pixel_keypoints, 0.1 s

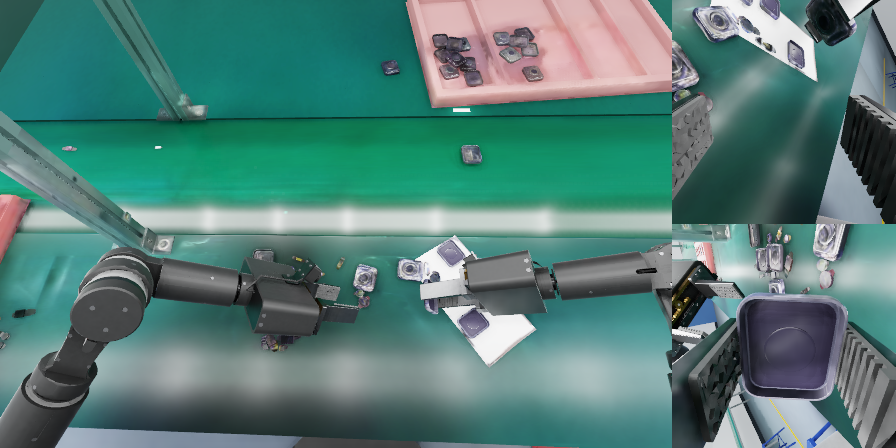R 150 110 517, -84 22 50, 54 43 72, 40. L 5 119 511, 86 23 45, 39 28 -88, 59. Camera 636, -2 -43 -90

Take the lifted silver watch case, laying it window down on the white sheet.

R689580478600601533614605504 L426596471508631528480605504
